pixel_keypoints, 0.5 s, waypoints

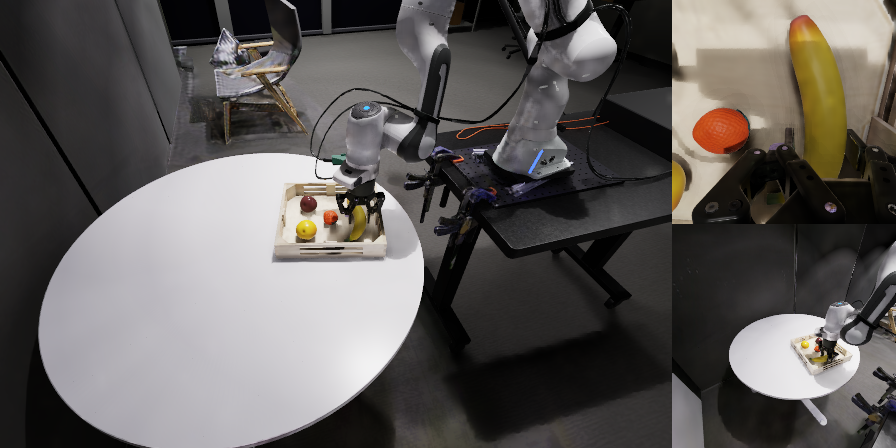R 69 -14 1008, 0 73 68, 100 -4 5, 47. Camera 701, 0 -73 -68

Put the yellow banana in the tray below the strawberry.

R529377392513437401540435402
